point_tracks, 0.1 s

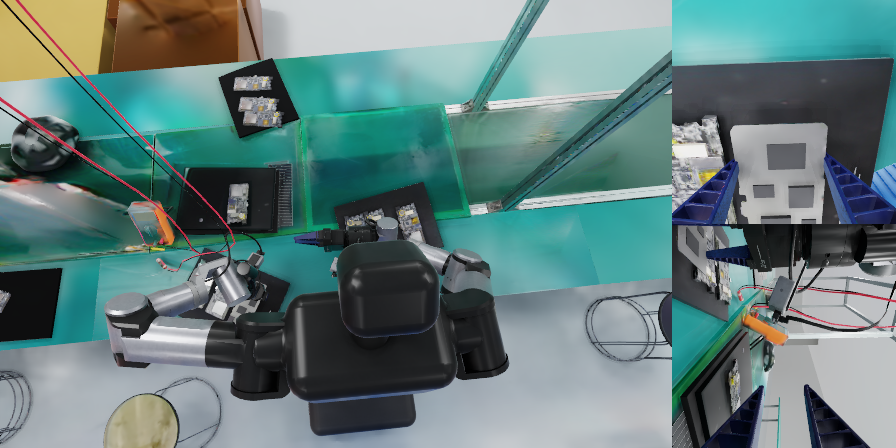R -122 52 1155, -100 9 -1, -1 -30 -95, 35. L -279 226 1231, 3 23 97, 93 36 -12, 71. Camera 1288, -1 -30 -95
0: (335.1, 237.1, 1.157)
1: (298.4, 242.7, 1.181)
2: (296.4, 238.2, 1.129)
10: (243.4, 288.7, 1.115)
11: (265.5, 295.9, 1.226)
12: (241.2, 285.8, 1.236)

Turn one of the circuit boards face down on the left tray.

0: (335.1, 237.1, 1.157)
1: (298.4, 242.7, 1.182)
2: (296.4, 238.2, 1.128)
10: (245.3, 290.5, 1.133)
11: (261.7, 295.4, 1.247)
12: (248.5, 290.0, 1.253)
